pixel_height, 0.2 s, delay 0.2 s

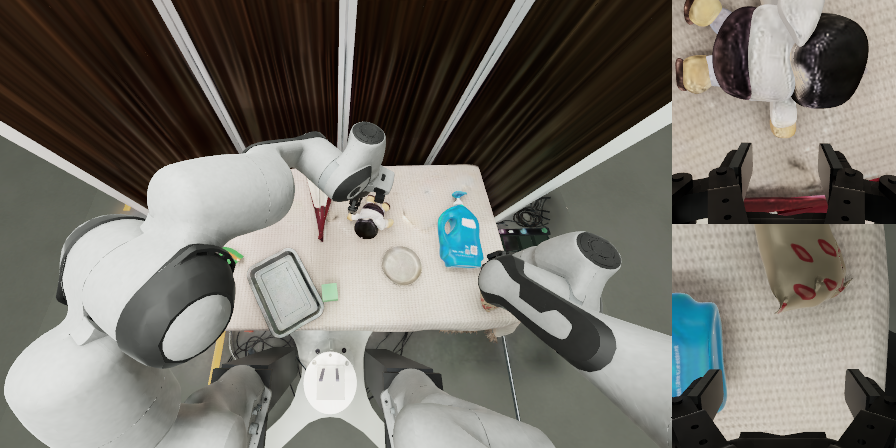R 442 722 119, 1 100 0, -6 0 -100, 76. L 70 733 375, 0 100 0, -31 0 -95, 43. Camera 861, 1 92 38, 100 -1 0

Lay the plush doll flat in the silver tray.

R488282139500500500500 L354211073500500499501
